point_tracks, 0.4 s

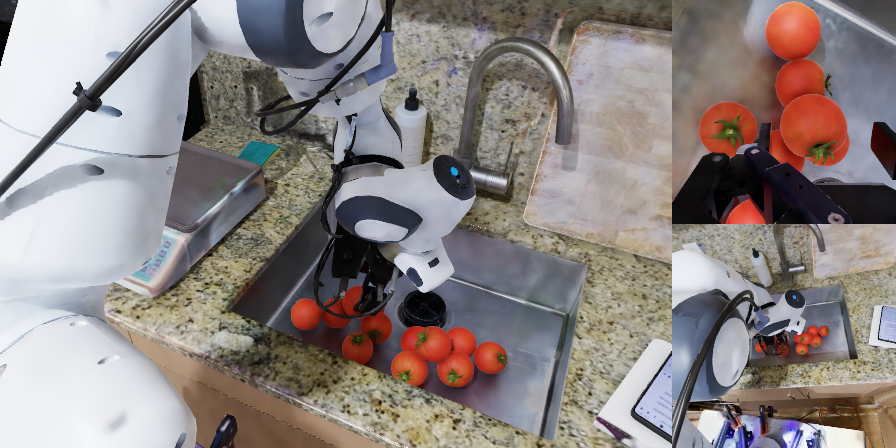R 45 117 972, -31 53 79, 10 -81 58, 74. Camera 825, 0 -77 -63
0: (387.0, 257.2, 0.877)
1: (359.1, 313.0, 0.945)
2: (362.8, 266.9, 0.999)

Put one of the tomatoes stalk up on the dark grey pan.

0: (380.9, 273.8, 0.924)
1: (356.1, 326.6, 0.992)
2: (359.3, 282.0, 1.046)
